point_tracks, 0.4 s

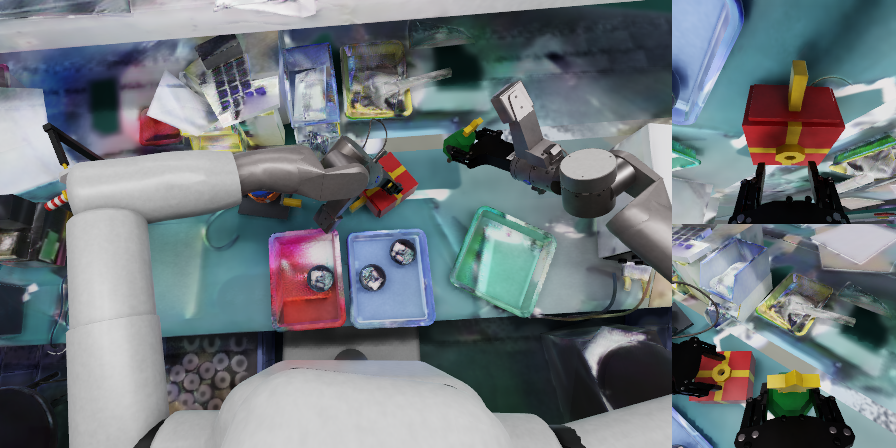R 257 -165 734, -44 -41 80, 80 -59 14, 50. L 117 -105 816, 40 -8 92, -66 -71 23, 52. Camera 855, -4 -27 -96
0: (511.9, 157.8, 0.638)
1: (449.8, 152.1, 0.729)
2: (475.7, 132.7, 0.739)
10: (371.7, 175.0, 0.707)
11: (377.1, 166.7, 0.824)
12: (399.1, 188.5, 0.808)

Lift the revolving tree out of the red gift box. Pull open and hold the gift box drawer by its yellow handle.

0: (511.9, 157.8, 0.638)
1: (457.8, 146.1, 0.732)
2: (467.8, 138.6, 0.736)
10: (368.4, 173.8, 0.715)
11: (376.3, 166.4, 0.833)
12: (396.4, 189.6, 0.816)
